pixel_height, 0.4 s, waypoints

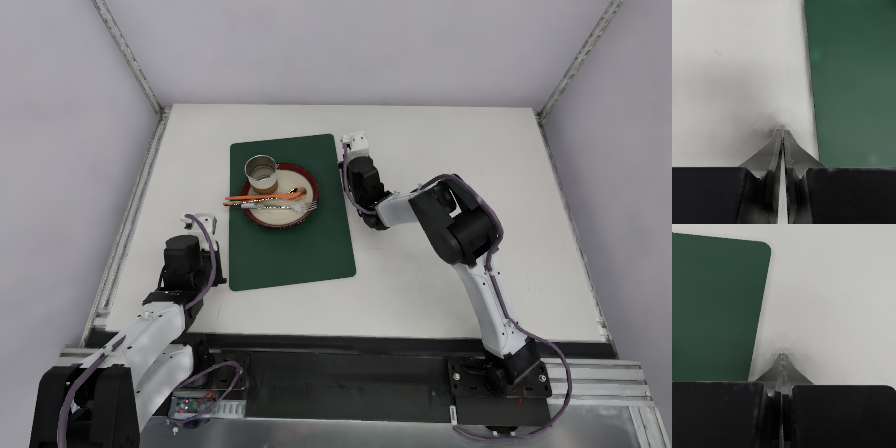R 33 835 643, -22 30 93, 97 -3 24, 0. L -287 834 362, -2 65 76, 100 0 3, 0. Camera 853, 0 87 49, 100 1 0

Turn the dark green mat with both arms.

R349168009499500502500 L217266008498501500500
